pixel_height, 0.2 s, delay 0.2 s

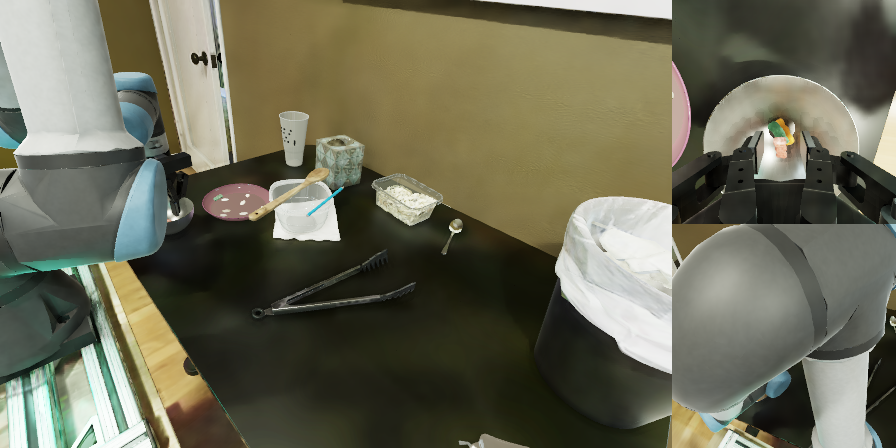R -373 448 654, 0 100 0, -61 0 -79, 33. Camera 501, 4 57 82, 100 -7 0

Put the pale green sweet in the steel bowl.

R166204074500500499499
